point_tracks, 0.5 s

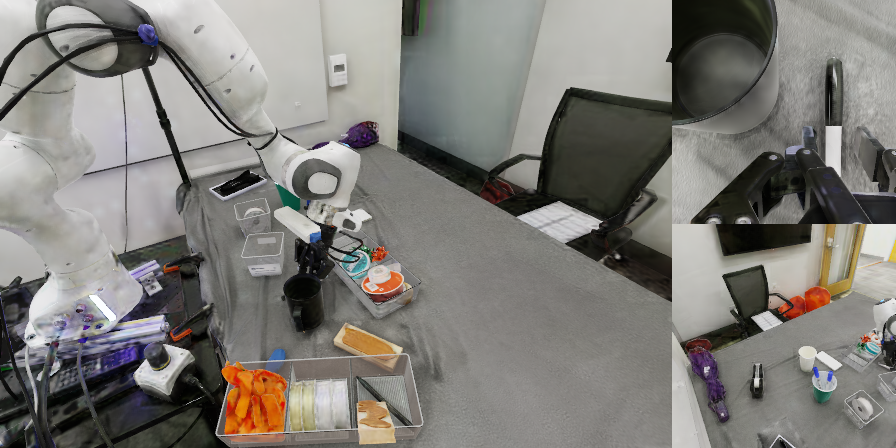R -78 143 848, -29 91 29, -60 -41 69, 32. Camera 621, -7 -82 -57
0: (318.3, 238.0, 0.813)
1: (310.6, 286.6, 0.830)
2: (299.6, 275.6, 0.866)

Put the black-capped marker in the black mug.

0: (319.8, 240.1, 0.819)
1: (312.3, 288.0, 0.838)
2: (301.4, 277.0, 0.874)
